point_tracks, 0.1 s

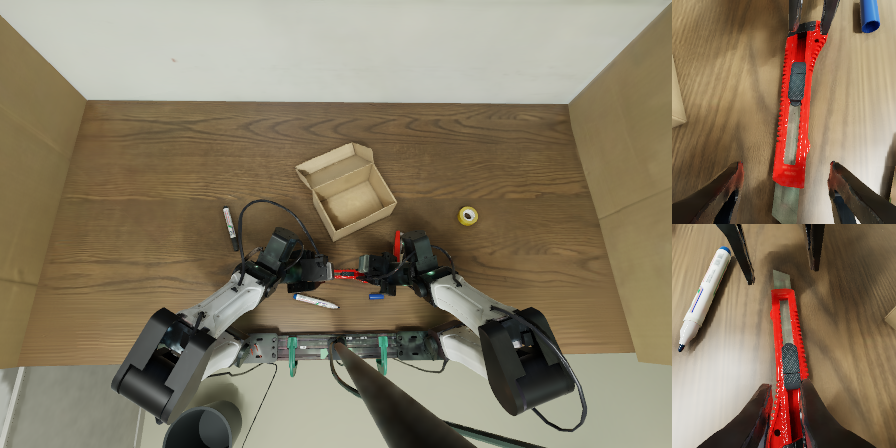R 66 134 858, -81 11 57, 9 -95 31, 16. L -44 129 862, 64 13 76, 7 97 -22, 46. Camera 903, 3 -32 -95
0: (402.6, 272.9, 0.789)
1: (360.3, 280.9, 0.852)
2: (361.2, 267.4, 0.864)
10: (285.9, 271.2, 0.771)
11: (320.5, 284.5, 0.855)
12: (319.0, 259.6, 0.870)

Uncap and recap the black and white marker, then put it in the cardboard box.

0: (401.8, 267.9, 0.773)
1: (356.6, 277.3, 0.824)
2: (356.4, 263.4, 0.833)
10: (272.0, 272.7, 0.760)
11: (310.7, 279.4, 0.846)
12: (304.1, 255.3, 0.861)
